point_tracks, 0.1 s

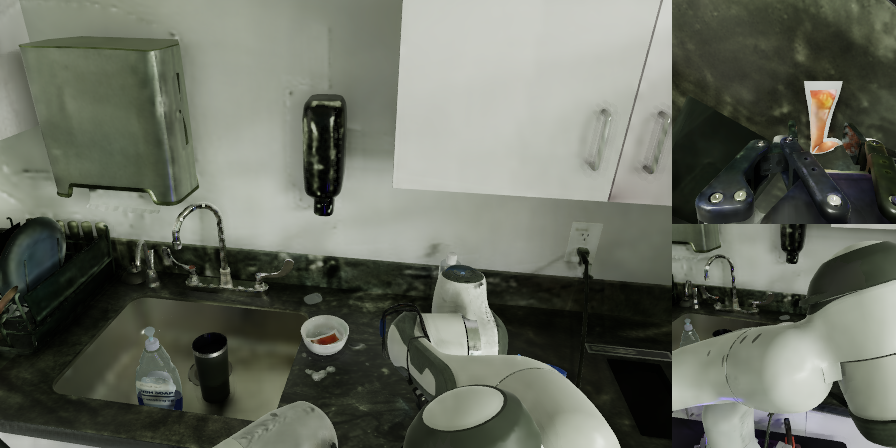R 215 386 1004, 1 88 48, -94 17 -31, 48. Camera 835, 0 -89 -45
0: (449.1, 372.1, 0.947)
1: (457.6, 411.5, 1.015)
2: (428.0, 421.4, 0.994)

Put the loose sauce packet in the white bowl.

0: (450.1, 372.5, 0.946)
1: (457.9, 412.0, 1.013)
2: (428.2, 421.5, 0.992)
